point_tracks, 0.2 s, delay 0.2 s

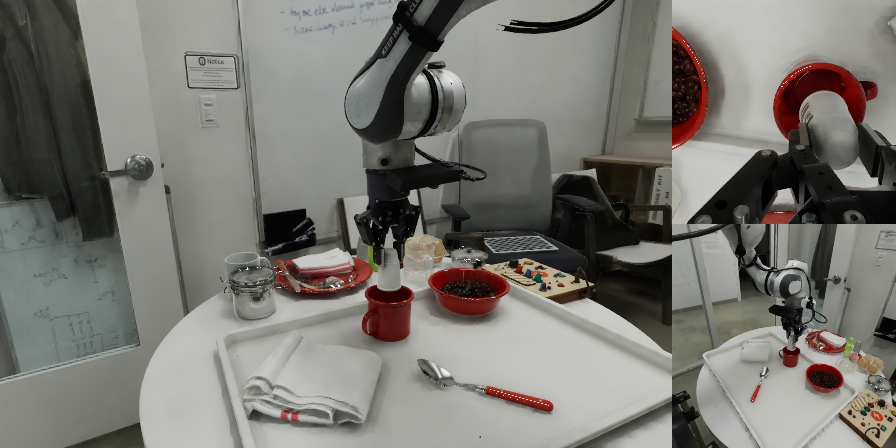R 96 62 732, 5 96 26, -85 18 -50, 35. Camera 407, -4 -97 -26
0: (387.8, 192.9, 0.700)
1: (400.4, 254.7, 0.745)
2: (376.7, 261.3, 0.718)

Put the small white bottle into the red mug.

0: (385.5, 228.4, 0.725)
1: (390.2, 288.6, 0.761)
2: (381.7, 291.4, 0.751)
